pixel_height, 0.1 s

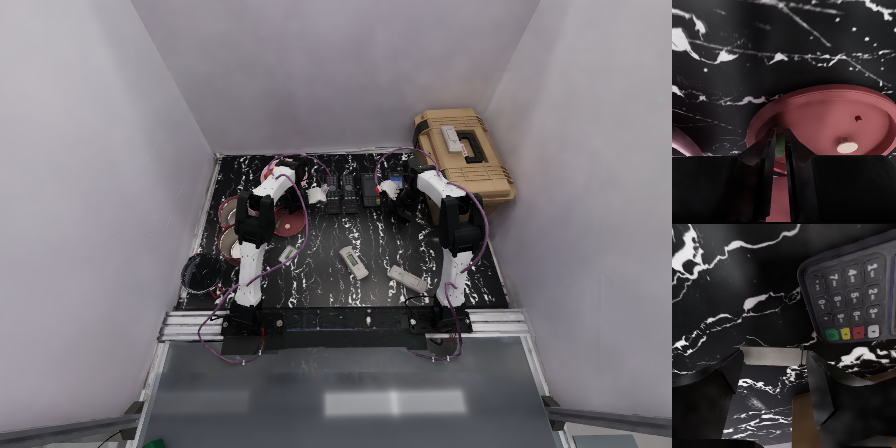R 268 919 576, -19 98 8, 39 0 92, 61. L -180 937 609, 6 100 1, 12 0 -99, 9. Camera 952, 0 86 50, 100 0 0

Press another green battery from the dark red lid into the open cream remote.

R406215034500500500494 L292209030500500499491
